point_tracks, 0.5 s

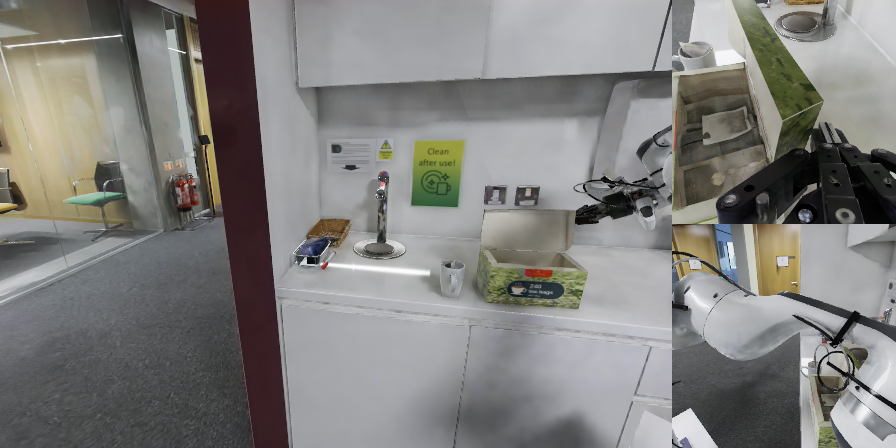R 706 -4 1013, -77 35 53, 44 -30 85, 0. Camera 535, -2 -95 -31
0: (609.0, 208.0, 0.950)
1: (562.8, 223.6, 1.005)
2: (561.8, 221.7, 1.022)

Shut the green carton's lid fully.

0: (628.0, 227.1, 0.862)
1: (576.4, 243.6, 0.917)
2: (575.2, 241.3, 0.934)
